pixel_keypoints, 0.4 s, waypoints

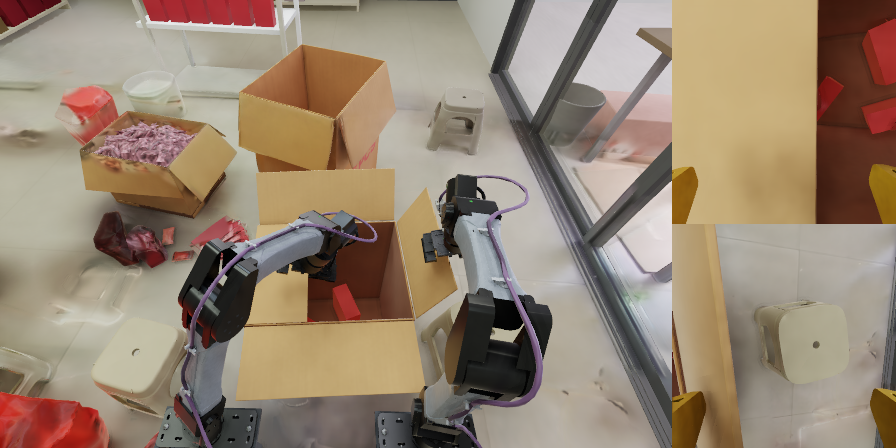R 288 67 783, 28 35 89, 96 -16 -24, 93. L -86 125 859, -33 39 86, 94 20 27, 93. Camera 815, -1 -64 -77

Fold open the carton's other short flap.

R641520530604546523654536540 L485563540481587533444572514
